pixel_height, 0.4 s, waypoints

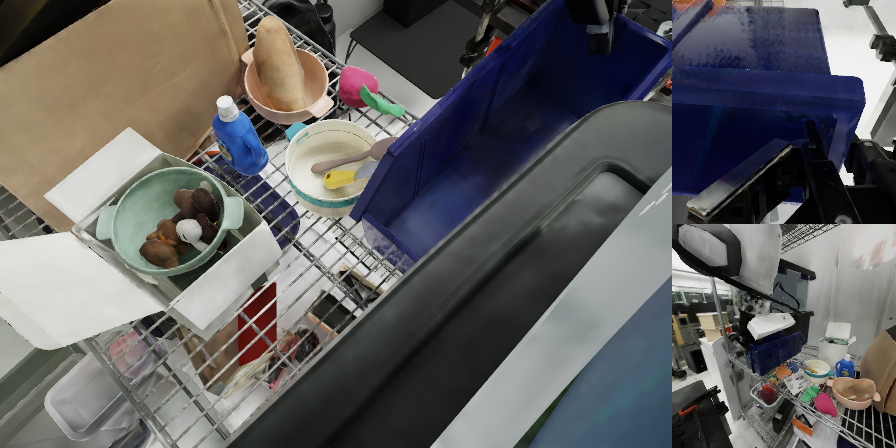R 278 346 392, 29 89 -36, 70 6 71, 15. Camera 546, -1 89 45, 100 1 0

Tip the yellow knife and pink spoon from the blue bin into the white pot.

R565073200497500504485
